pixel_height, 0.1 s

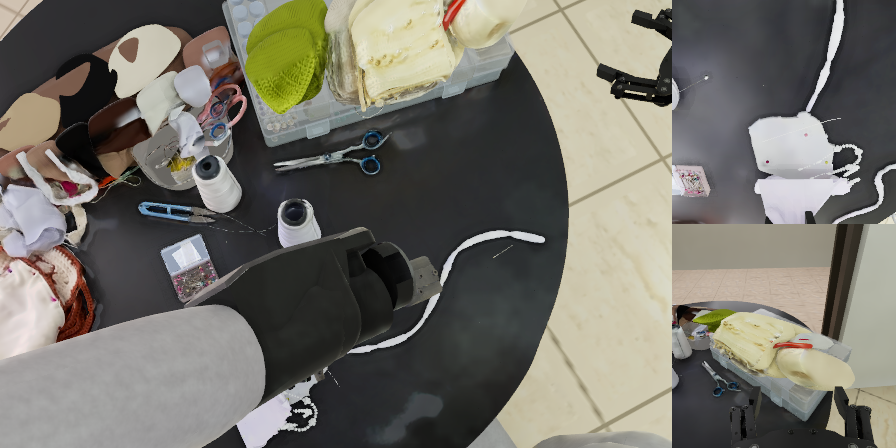R 312 696 413, -79 26 55, 57 -1 82, 70. L -80 854 101, -40 91 -11, 43 8 -90, 30. Camera 943, 0 96 29, 100 0 0

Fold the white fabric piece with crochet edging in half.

L271357081497500504497
